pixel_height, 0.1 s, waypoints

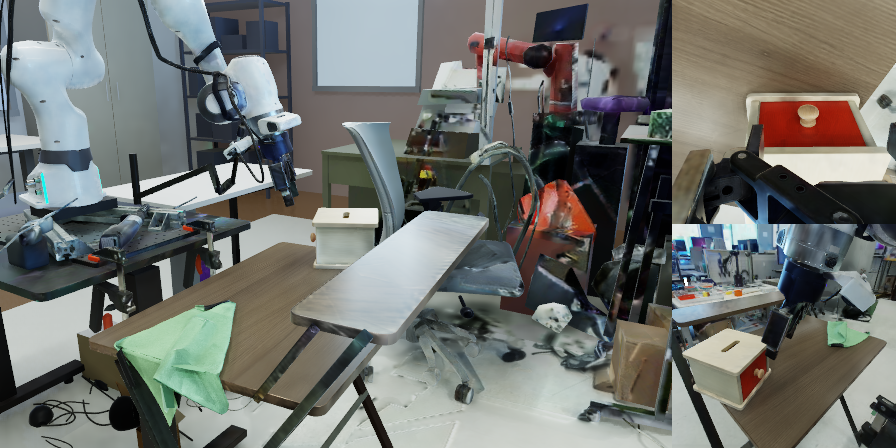R -104 275 1229, 27 96 -1, 6 0 100, 87. Camera 418, 0 26 97, 100 0 0

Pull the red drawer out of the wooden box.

R297210123500501501485
